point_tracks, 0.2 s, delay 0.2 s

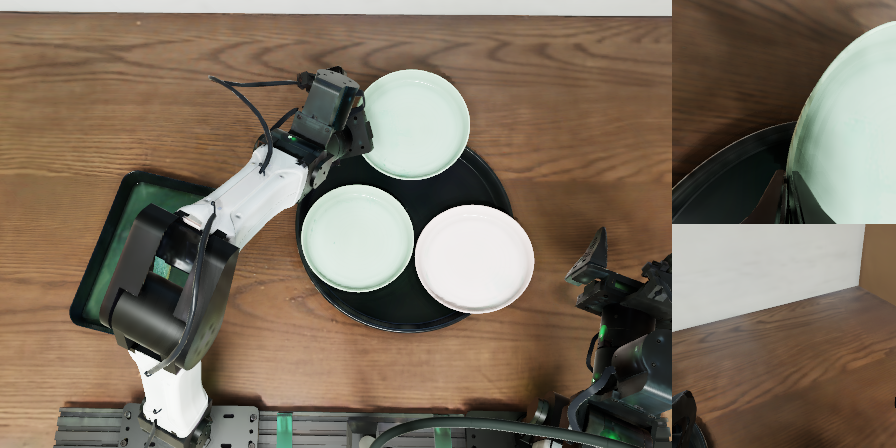R 379 34 699, 36 -82 44, 93 36 -8, 96. L 28 -152 890, 35 -31 89, 90 -14 -41, 3. Camera 899, -1 -32 -95
0: (625.9, 338.1, 0.646)
1: (593.6, 234.1, 0.704)
2: (683.3, 267.8, 0.695)
10: (325.7, 141.8, 0.784)
11: (359.8, 127.1, 0.886)
12: (346.8, 130.1, 0.895)

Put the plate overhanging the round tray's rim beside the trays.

0: (625.9, 338.0, 0.646)
1: (593.5, 234.1, 0.704)
2: (683.2, 267.9, 0.695)
10: (238.3, 160.8, 0.769)
11: (275.9, 142.4, 0.875)
12: (265.1, 146.7, 0.882)
